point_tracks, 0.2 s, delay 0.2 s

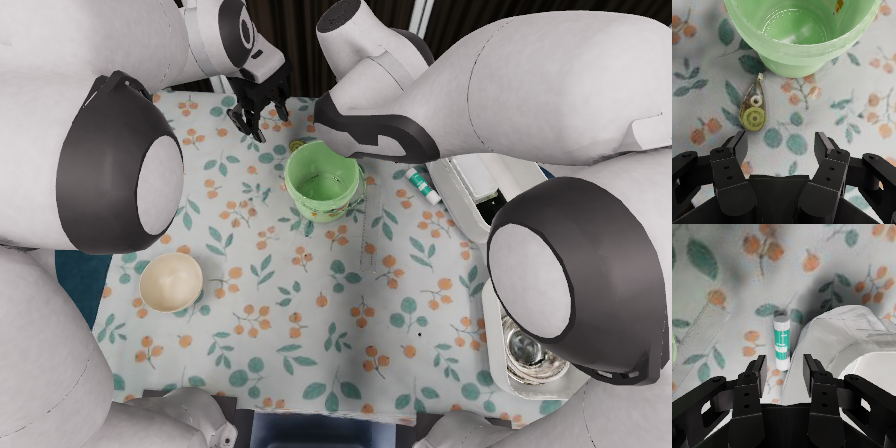R 135 -149 832, 40 41 82, 77 -64 -6, 33. L -133 -202 861, 21 54 82, -63 71 -31, 60. Camera 838, 2 -37 -93
0: (385.4, 111.1, 0.734)
1: (393.7, 157.7, 0.834)
2: (414.5, 140.4, 0.831)
10: (249.3, 77.7, 0.763)
11: (257.9, 138.4, 0.849)
12: (284.3, 113.4, 0.873)

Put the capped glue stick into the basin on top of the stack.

0: (385.8, 117.3, 0.758)
1: (392.5, 161.2, 0.859)
2: (412.6, 144.6, 0.857)
10: (263.0, 73.5, 0.792)
11: (269.7, 133.3, 0.875)
12: (296.4, 110.4, 0.899)
